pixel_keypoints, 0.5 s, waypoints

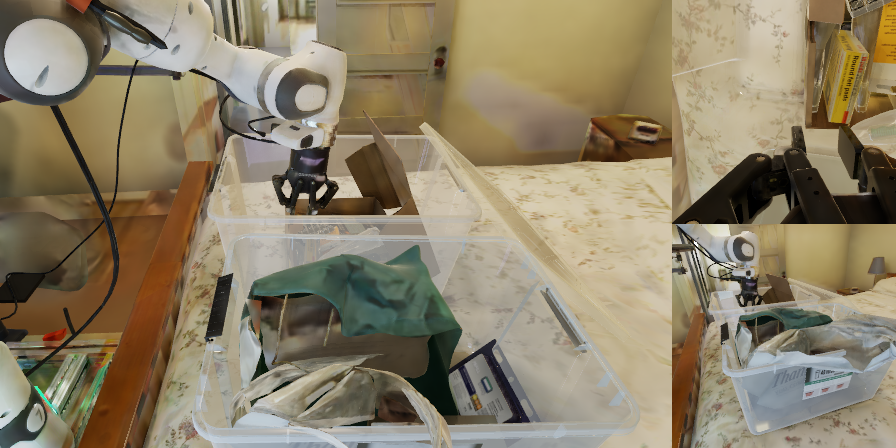R -76 -11 957, -18 88 43, 97 8 23, 31. Camera 661, 0 -83 -56

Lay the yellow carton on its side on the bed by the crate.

R487440542465513540491518537
